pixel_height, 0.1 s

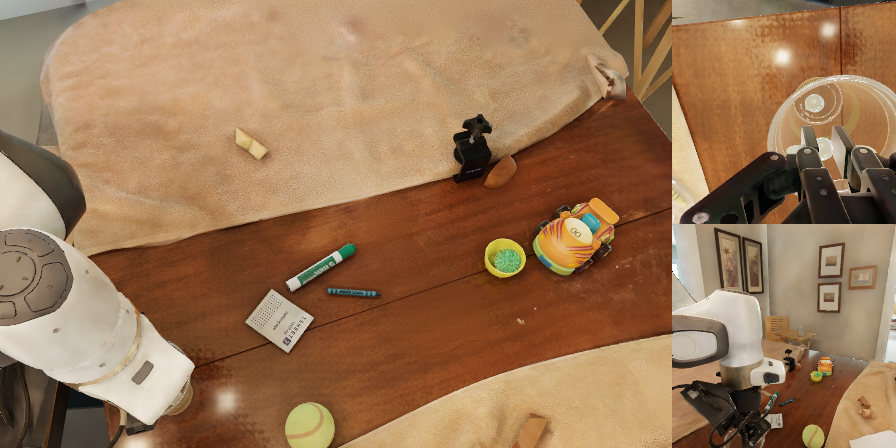R -217 683 133, -1 100 -2, -24 2 97, 18. Camera 785, 0 89 46, 100 0 0

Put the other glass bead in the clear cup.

R154382092502500499482
